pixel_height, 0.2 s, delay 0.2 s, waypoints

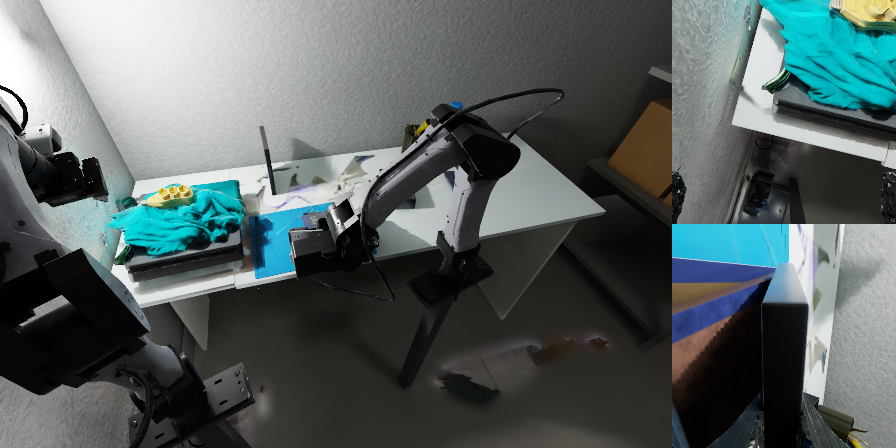R -19 555 528, -22 49 84, -11 -87 48, 14. L -434 355 392, -23 88 42, 88 1 48, 94. Camera 669, 0 72 70, 100 0 0

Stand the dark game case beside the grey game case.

R327211168501509518486 L070204314
